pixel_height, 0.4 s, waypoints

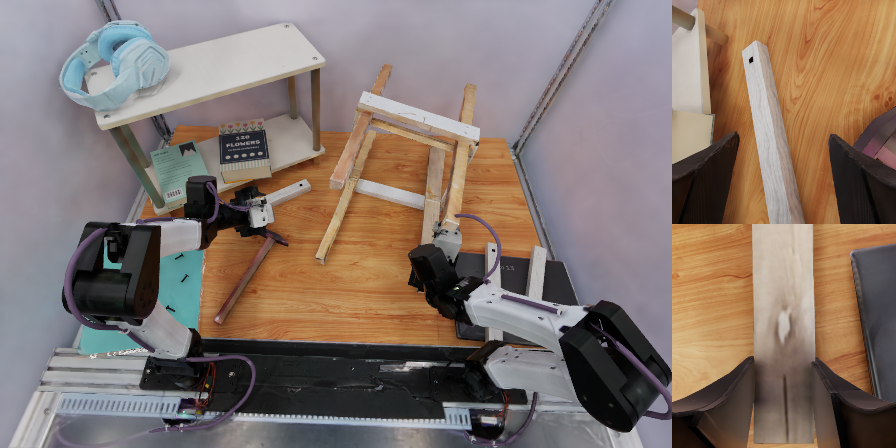R 248 812 417, 16 62 77, 98 1 -22, 41. L -159 755 562, 75 40 52, 20 61 -77, 62. Camera 846, 2 82 57, 100 -3 0

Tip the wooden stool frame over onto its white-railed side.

R425269034510501501459 L245210071454456515494
